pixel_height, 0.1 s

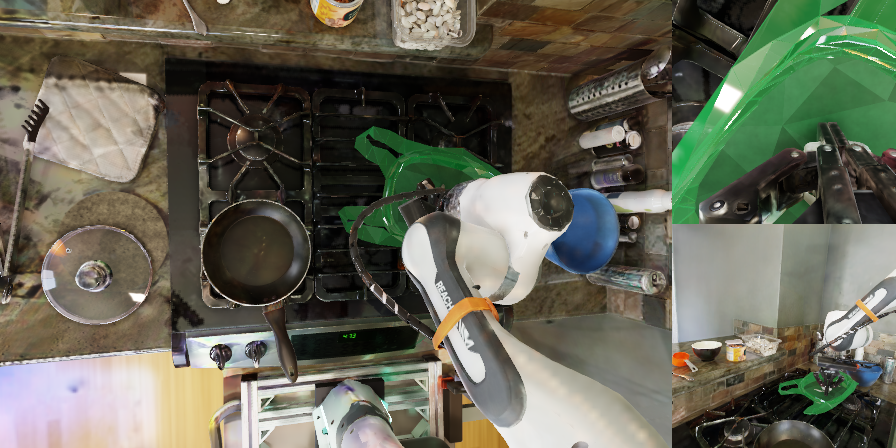R 331 698 18, 0 100 -1, -49 0 87, 3. Camera 770, 21 98 -1, 98 -21 0

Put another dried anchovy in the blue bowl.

R421211077500500500497
